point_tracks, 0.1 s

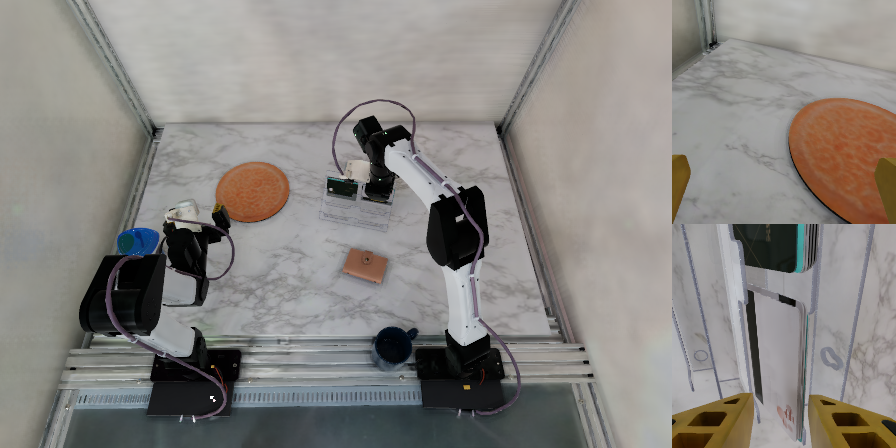R 119 -93 1039, 8 30 95, 22 -94 27, 27. L -352 -33 996, -16 -74 65, 97 -22 -1, 93. Camera 954, 1 -51 -86
0: (381.9, 170.2, 0.925)
1: (378.6, 197.3, 1.033)
2: (381.9, 181.4, 1.045)
10: (195.5, 247.7, 0.918)
11: (220.4, 206.4, 0.995)
12: (177.8, 216.3, 0.997)

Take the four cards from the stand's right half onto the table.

0: (380.8, 172.2, 0.930)
1: (376.9, 199.2, 1.038)
2: (380.4, 183.7, 1.051)
10: (195.5, 247.7, 0.918)
11: (220.4, 206.4, 0.995)
12: (177.7, 216.2, 0.997)
